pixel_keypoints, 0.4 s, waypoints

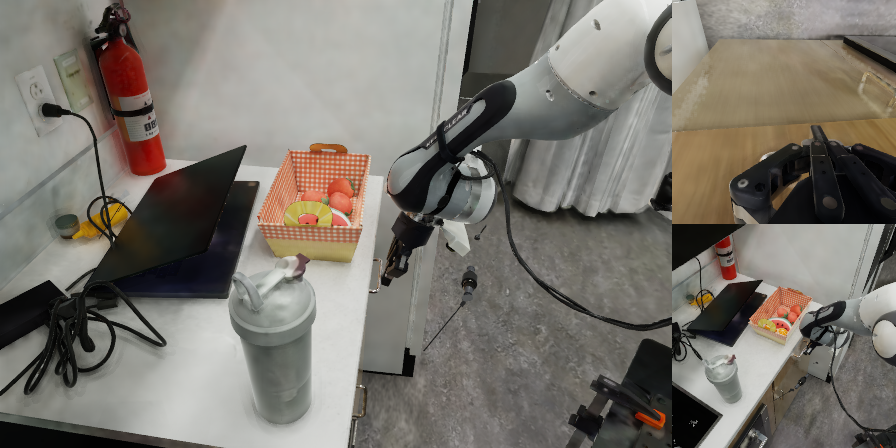R 106 118 973, -34 81 48, -11 47 -87, 0. Camera 551, 1 -81 -59

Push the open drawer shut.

R567518511546581509545589509
